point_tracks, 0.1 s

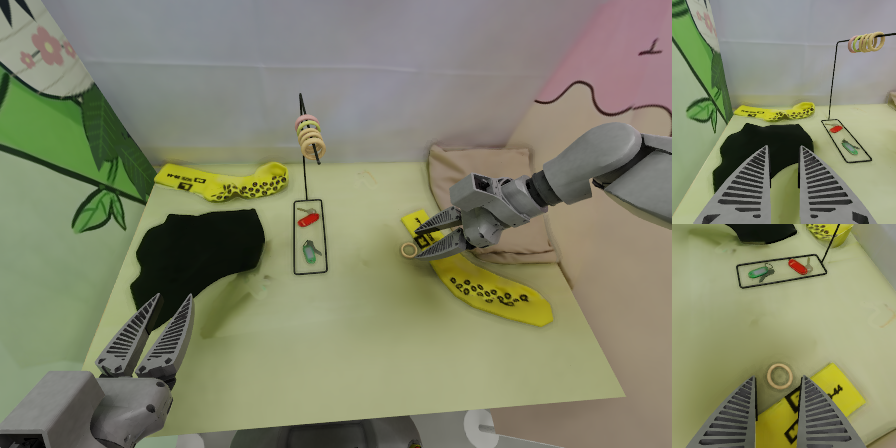R 193 44 627, -53 39 75, 13 -84 53, 56. L -245 122 419, -3 -56 83, 100 3 6, 37. Base. Head 0 54. Camera 586, 6 -53 -85
0: (469.9, 222.1, 0.537)
1: (422.8, 258.7, 0.607)
2: (421.7, 229.3, 0.647)
10: (124.3, 389.5, 0.320)
11: (191.9, 305.8, 0.421)
12: (152.6, 305.3, 0.418)
base: (0.000, 0.000, 0.000)
head: (0.000, 0.939)

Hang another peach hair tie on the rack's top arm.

0: (470.2, 222.5, 0.538)
1: (423.3, 259.6, 0.607)
2: (422.2, 229.2, 0.649)
10: (124.4, 389.3, 0.320)
11: (192.2, 305.7, 0.421)
12: (152.5, 305.1, 0.418)
